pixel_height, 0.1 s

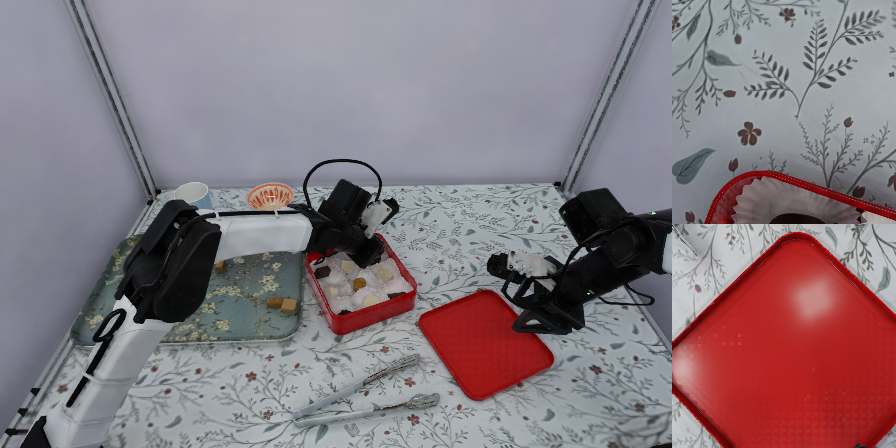R 287 547 398, -46 87 18, 35 -1 94, 52. L 67 614 627, 50 70 51, 62 12 -77, 39. Camera 667, -2 66 75, 100 3 0

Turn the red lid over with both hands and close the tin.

R527331108498467476490 L373231105505500494499
